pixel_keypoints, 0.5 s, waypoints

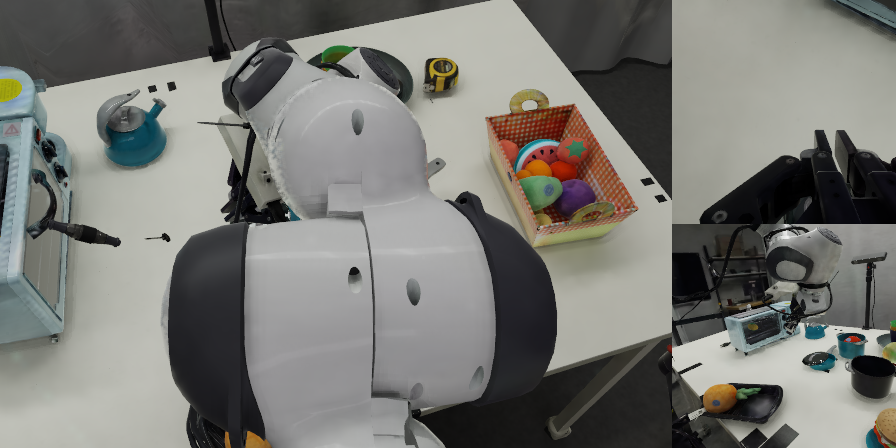R -162 -18 937, -63 50 59, -45 -86 25, 12. Camera 926, 0 -57 -82

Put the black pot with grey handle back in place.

R530390518505473535487449530
